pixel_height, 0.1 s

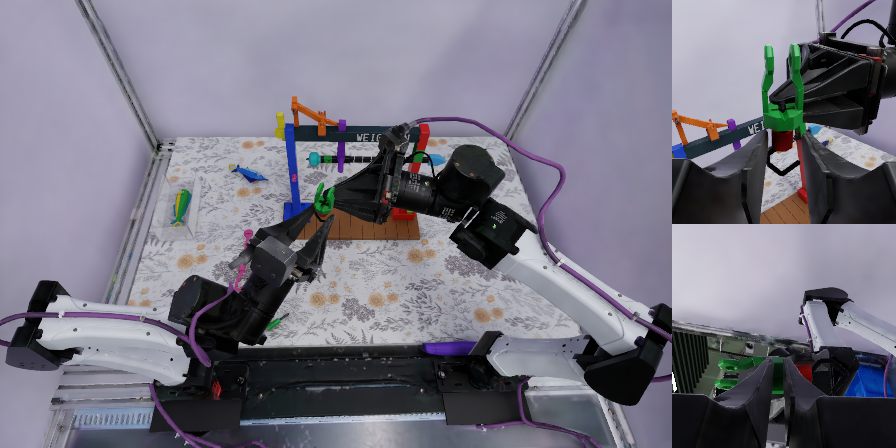R 5 435 355, -98 -10 20, -7 99 14, 10. L -14 453 329, 52 -46 72, 84 14 -52, 27. Camera 899, 2 82 57, 100 -2 0

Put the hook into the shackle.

R332194466500500501490 L318215446500499501501
